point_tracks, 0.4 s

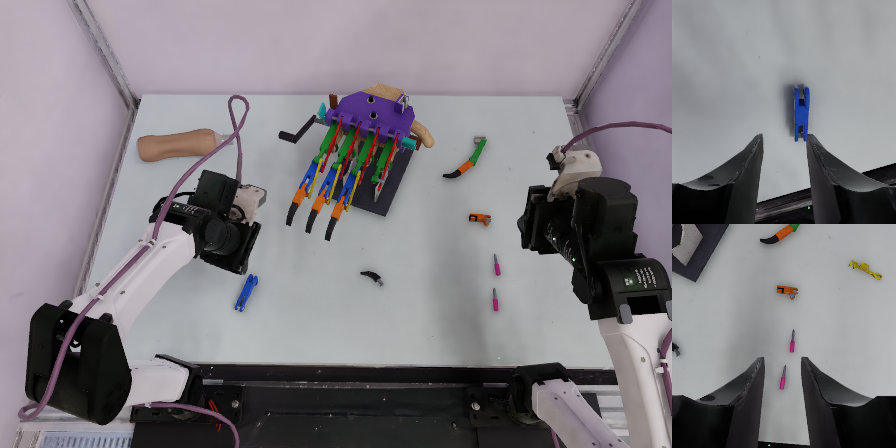R 319 -5 800, -5 -44 90, 100 -7 2, 28. L -194 75 959, 17 18 97, 92 33 -22, 33. Camera 958, -1 -51 -86
0: (568.5, 257.7, 0.692)
1: (518.6, 221.8, 0.799)
2: (548.0, 219.7, 0.800)
10: (209.9, 255.6, 0.842)
11: (247.7, 267.5, 0.953)
12: (223.7, 258.0, 0.965)

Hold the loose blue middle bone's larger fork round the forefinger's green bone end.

0: (568.5, 257.6, 0.692)
1: (518.3, 221.7, 0.799)
2: (548.3, 219.7, 0.800)
10: (217.2, 263.4, 0.849)
11: (250.6, 282.0, 0.957)
12: (225.8, 272.8, 0.969)
